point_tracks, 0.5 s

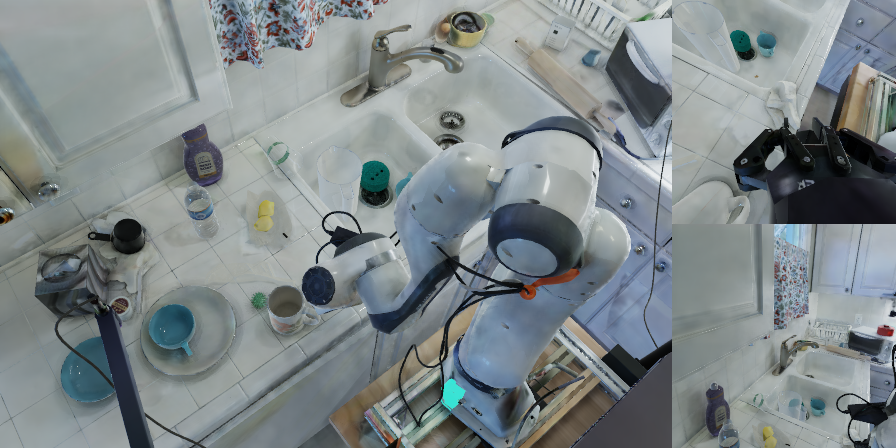R 94 136 1303, 36 8 93, 88 32 -37, 46. Camera 1461, 0 -53 -85
0: (360.4, 283.9, 1.191)
1: (364.2, 278.0, 1.315)
2: (390.1, 288.2, 1.291)

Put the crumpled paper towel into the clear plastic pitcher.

0: (359.0, 292.0, 1.174)
1: (361.0, 283.0, 1.298)
2: (388.4, 290.8, 1.276)
